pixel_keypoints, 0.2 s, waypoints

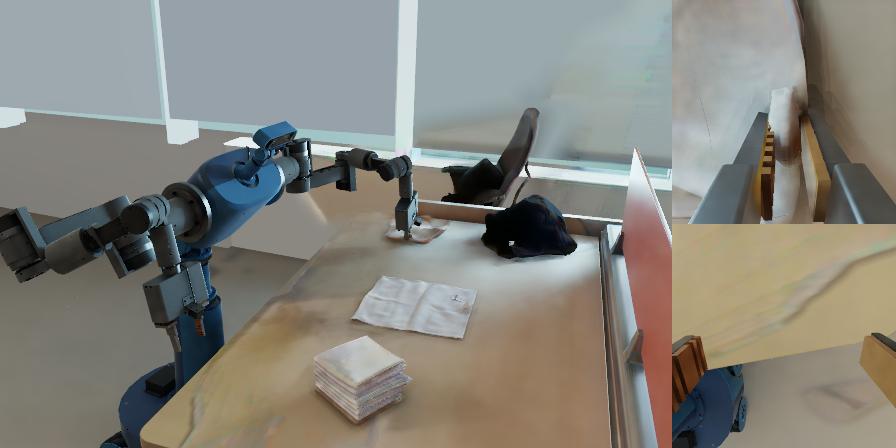R -316 245 1355, 18 95 24, -49 30 -82, 68. L 257 41 2260, 9 83 54, -36 54 -76, 10. Base. Camera 844, 0 -94 -34

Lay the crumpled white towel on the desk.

R341592500 L570465497570510499571506495 B500500500
